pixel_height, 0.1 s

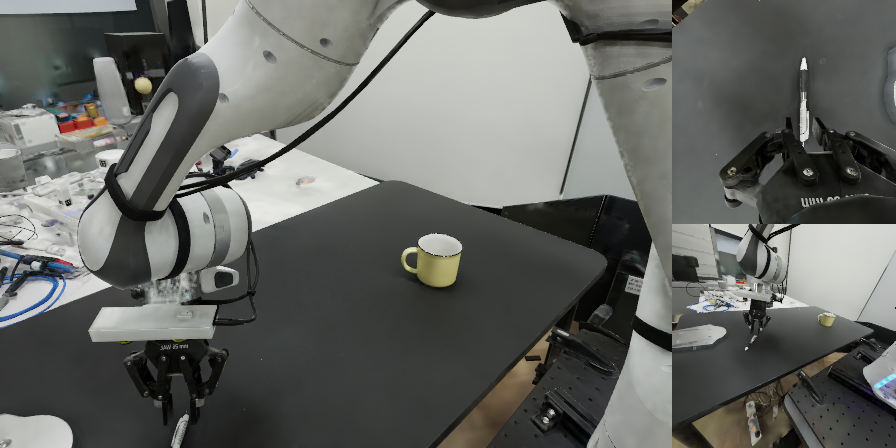R -214 518 415, 3 93 -35, -100 1 -5, 34. Camera 559, 0 47 88, 100 0 0

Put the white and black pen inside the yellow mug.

R180420024501500501501
